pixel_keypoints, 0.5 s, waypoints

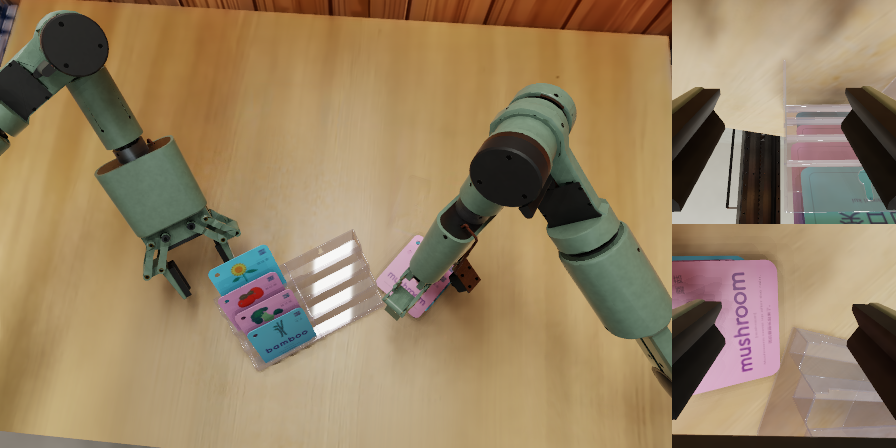R 100 94 729, -23 56 79, -65 52 -56, 60. L -172 73 734, 34 80 50, 89 -44 10, 58. Camera 781, -3 -28 -96

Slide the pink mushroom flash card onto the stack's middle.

R585578469572605478540663488 L330473500401560500347601500
